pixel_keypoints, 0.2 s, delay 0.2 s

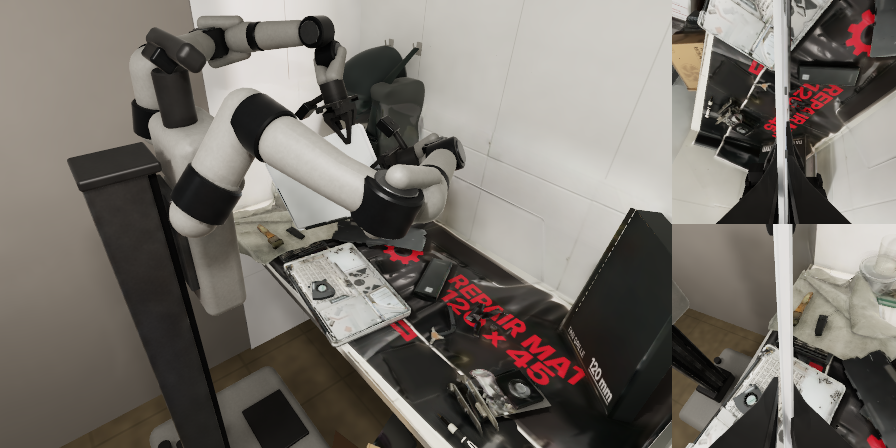R 80 -121 985, -79 20 59, 47 -42 78, 4. L 27 -201 973, 30 91 30, 47 -41 78, 4. Camera 802, 0 -83 -56

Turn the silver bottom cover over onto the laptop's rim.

R578402501532426504534422498 L497298500518368518505380482
